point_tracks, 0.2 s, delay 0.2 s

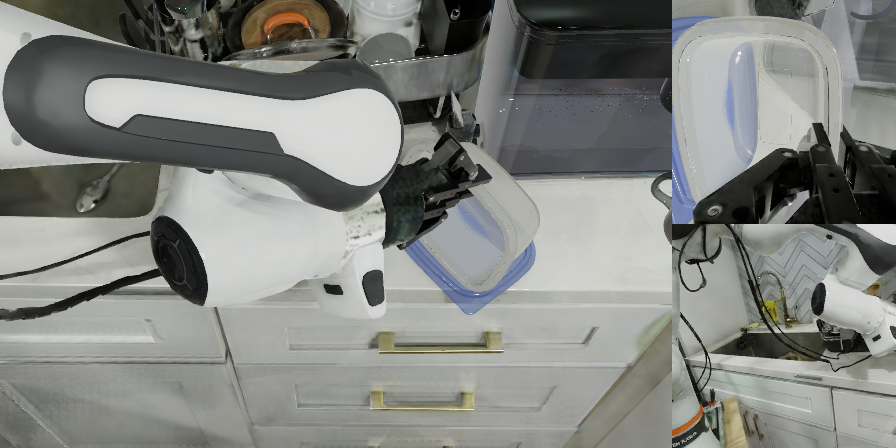R 135 -42 804, 72 -19 67, 39 -68 -62, 11. Camera 782, 0 -50 -87
0: (391.1, 202.4, 0.724)
1: (466.0, 192.8, 0.813)
2: (481.8, 170.1, 0.794)

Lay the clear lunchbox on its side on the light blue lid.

0: (376.7, 215.3, 0.720)
1: (455.4, 197.2, 0.806)
2: (465.4, 182.6, 0.794)
